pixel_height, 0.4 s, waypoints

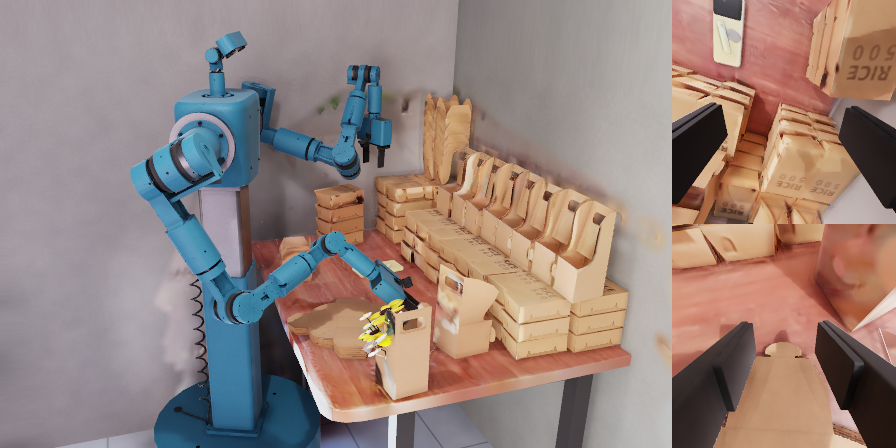R 219 827 1594, 74 67 4, 4 1 -100, 40. L 130 561 2176, 0 100 0, -58 0 81, 72. Camera 896, 0 34 94, 100 0 0

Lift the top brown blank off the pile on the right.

R416309065500500500499 L373161335500500500500
